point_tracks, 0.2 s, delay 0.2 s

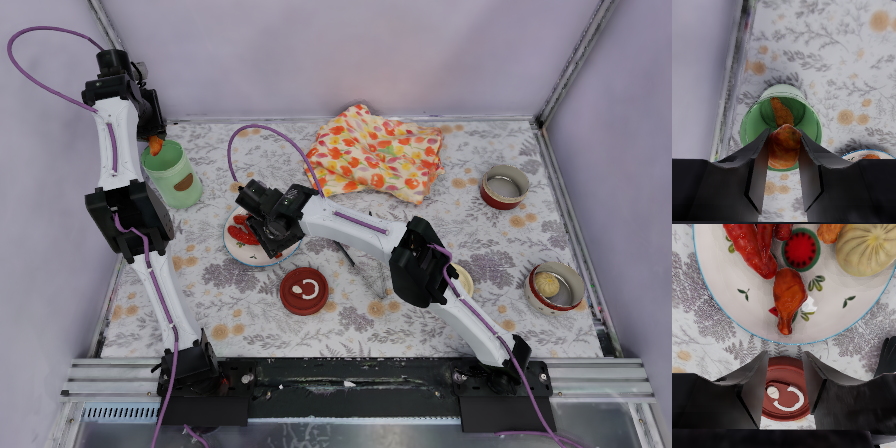R -134 52 976, -29 18 94, 78 -53 35, 37. L -428 -211 991, -14 -6 99, 97 -22 12, 26. Camera 937, -2 -52 -86
0: (288.2, 238.7, 0.863)
1: (268.3, 253.1, 0.966)
2: (288.6, 239.7, 0.986)
10: (138.5, 126.0, 0.872)
11: (165.1, 133.0, 0.993)
12: (145.2, 136.8, 0.988)

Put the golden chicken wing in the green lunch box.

0: (287.7, 237.0, 0.860)
1: (268.9, 249.5, 0.965)
2: (289.3, 236.2, 0.983)
10: (138.2, 126.0, 0.870)
11: (159.3, 133.8, 0.990)
12: (150.7, 135.4, 0.987)
